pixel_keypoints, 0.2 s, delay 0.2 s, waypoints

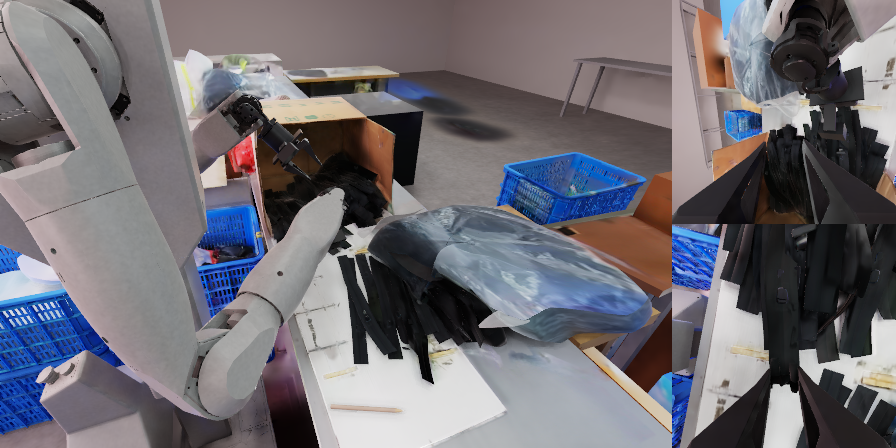R -48 81 969, -20 59 78, 86 -27 43, 30. L -59 -138 874, 71 61 36, -69 70 17, 43. Camera 628, 0 -84 -54

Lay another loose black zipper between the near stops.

R497523426486564438493560425 L451407495470474495492449502
